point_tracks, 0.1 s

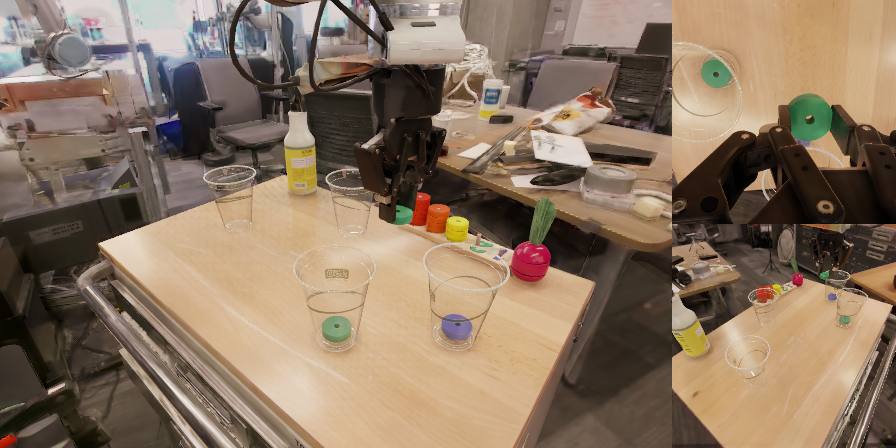R 76 -21 470, -1 89 45, 73 -30 61, 36. Camera 355, -2 -88 -47
0: (406.6, 106.8, 0.415)
1: (382.7, 213.8, 0.453)
2: (411.6, 201.1, 0.487)

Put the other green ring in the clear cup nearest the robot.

0: (373.7, 111.8, 0.383)
1: (356.9, 224.4, 0.427)
2: (384.0, 211.5, 0.453)
